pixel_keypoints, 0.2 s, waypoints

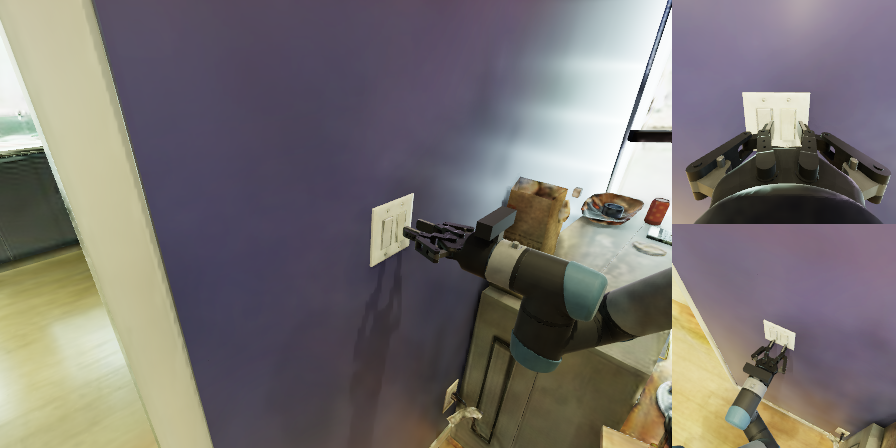R 163 12 683, -69 -31 66, 73 -30 62, 38. Camera 688, -1 -90 -44

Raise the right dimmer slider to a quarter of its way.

R651565481576542464605517502
